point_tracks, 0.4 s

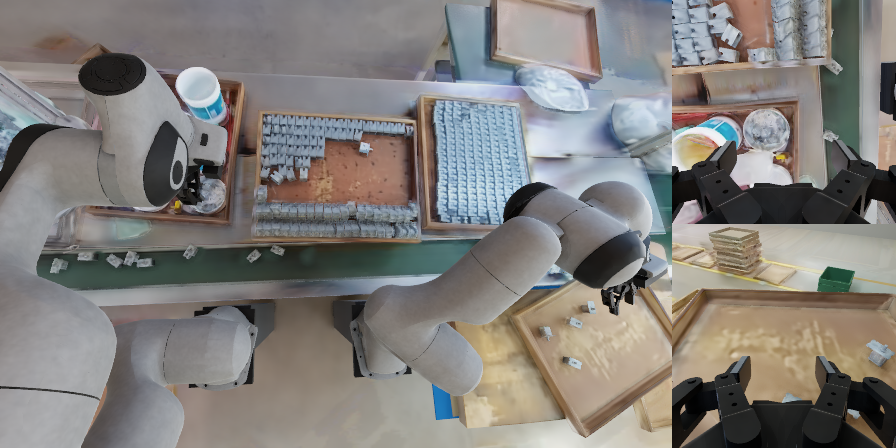R 865 245 907, 35 87 35, -88 43 -21, 58. L -292 -100 657, -12 22 97, -6 97 -23, 85. Camera 960, 10 -24 -96
0: (621.3, 272.6, 0.866)
1: (630.7, 298.7, 0.915)
2: (613.0, 311.3, 0.899)
10: (181.9, 153.9, 0.541)
11: (198.6, 201.2, 0.645)
12: (206.5, 156.3, 0.669)

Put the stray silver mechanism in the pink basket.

0: (620.8, 272.7, 0.868)
1: (630.4, 298.8, 0.917)
2: (612.9, 311.3, 0.901)
10: (256.1, 106.4, 0.600)
11: (241.5, 147.5, 0.701)
12: (272.3, 119.0, 0.730)
